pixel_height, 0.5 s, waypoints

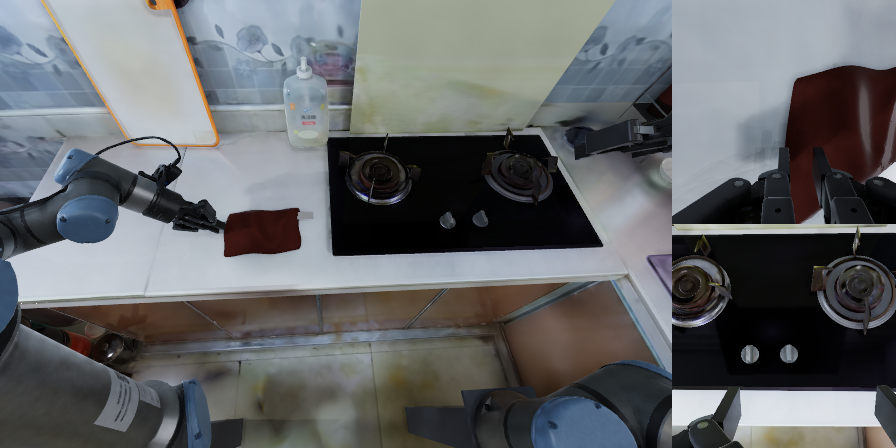R 426 327 337, -3 88 48, 100 0 6, 88. L -289 673 398, 61 79 6, 78 -62 8, 18. Camera 701, 2 85 52, 100 -3 0

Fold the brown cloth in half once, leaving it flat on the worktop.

L221230018500500500499
